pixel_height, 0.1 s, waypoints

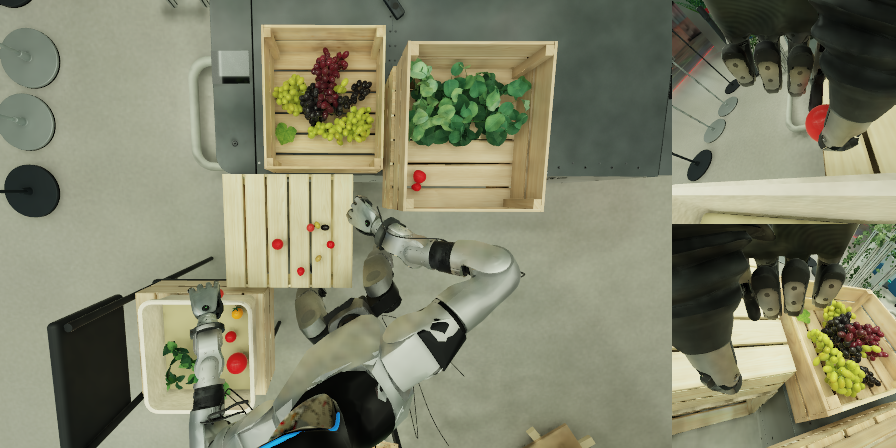R 76 712 -45, 14 99 -8, -89 16 42, 57, tips -15 57 143, -14 134 146, -20 81 88, -31 82 80, -48 89 77. L -346 726 -278, -10 98 -19, -29 15 95, 27, tips 7 73 141, 5 115 142, 11 84 89, 24 88 82, 39 94 78. Camera 987, 0 99 -10, 100 0 0

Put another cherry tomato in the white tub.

R365214275500502500502t500500500i500499500r500500500 L203307277500494505473
